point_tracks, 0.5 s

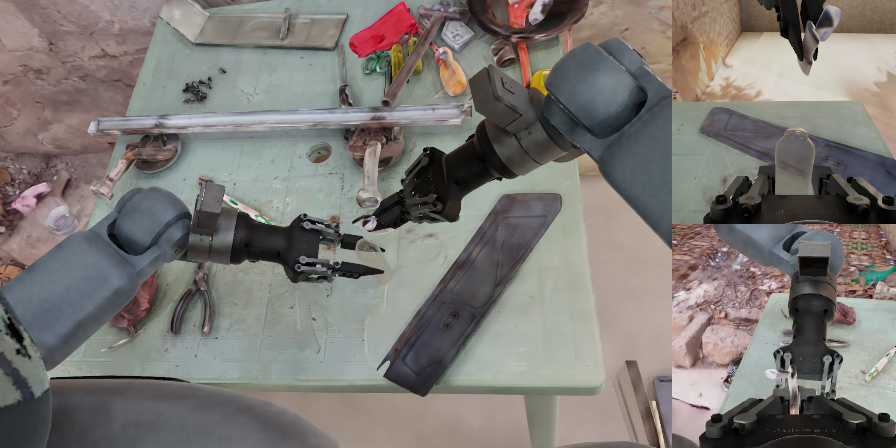R 45 0 817, -70 44 57, -6 -82 56, 7. L 53 48 909, 98 16 12, -8 85 -52, 31. Camera 850, -24 -54 -81
0: (452.9, 176.8, 0.749)
1: (374.4, 233.7, 0.810)
2: (372.4, 214.9, 0.825)
10: (287.2, 245.9, 0.895)
11: (374.9, 277.1, 0.896)
12: (376.8, 243.7, 0.923)

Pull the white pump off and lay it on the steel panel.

0: (483.8, 177.9, 0.751)
1: (420.8, 240.1, 0.828)
2: (418.7, 226.6, 0.839)
10: (317.7, 243.4, 0.900)
11: (403.3, 264.4, 0.919)
12: (403.0, 251.7, 0.930)
